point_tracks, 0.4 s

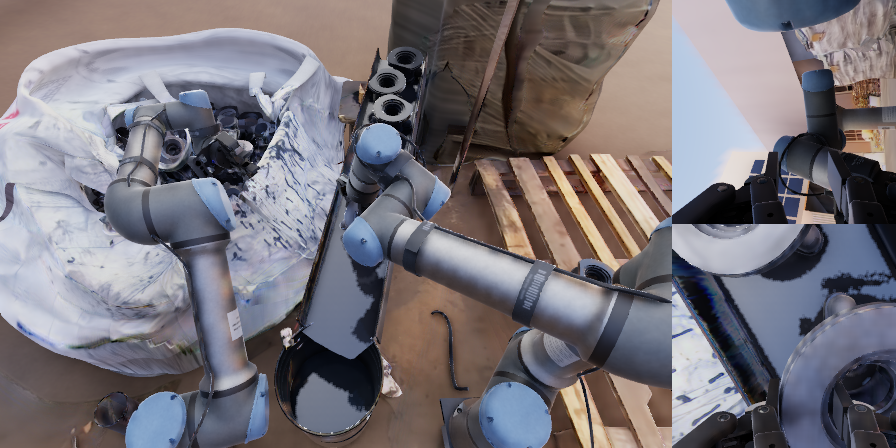R 49 -40 903, -9 34 94, 71 68 -18, 35. L -203 -146 813, 63 29 -72, 38 70 61, 36. Camera 1148, -2 -63 -78
0: (362.3, 188.7, 0.790)
1: (347.3, 201.5, 0.907)
2: (362.6, 215.7, 0.898)
10: (229.4, 154.8, 0.900)
11: (256.0, 171.5, 0.830)
12: (243.4, 152.3, 0.796)

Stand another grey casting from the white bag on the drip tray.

0: (359.2, 188.9, 0.805)
1: (351.1, 207.3, 0.918)
2: (356.7, 212.3, 0.914)
10: (229.4, 154.9, 0.900)
11: (256.0, 171.5, 0.830)
12: (243.4, 152.4, 0.796)
